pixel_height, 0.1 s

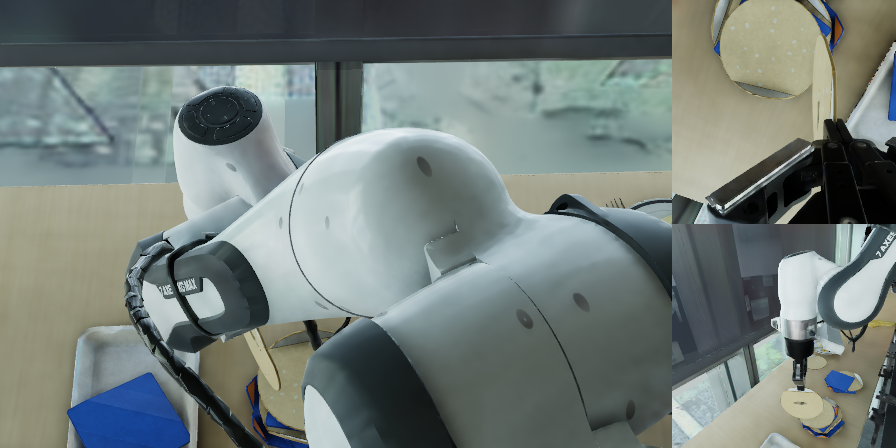R -94 1034 545, 0 100 0, -89 0 -46, 3. Camera 1211, 0 85 53, 100 0 0

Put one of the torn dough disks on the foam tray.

R241307178500500500499
